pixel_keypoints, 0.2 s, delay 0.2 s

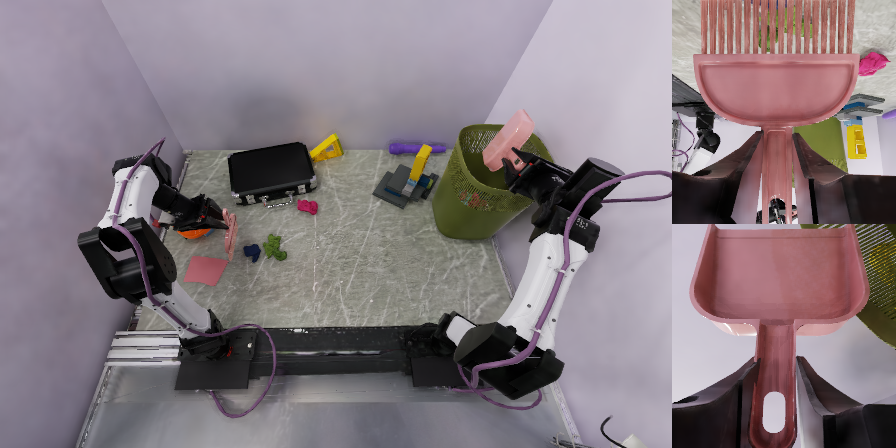R 405 -151 649, 9 -66 75, -38 67 64, 26. L -312 -2 792, 45 45 77, 0 -86 50, 22. Camera 858, 2 -52 -86

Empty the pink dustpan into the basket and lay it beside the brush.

R699447503677397516677408488 L351466500389494493388504507
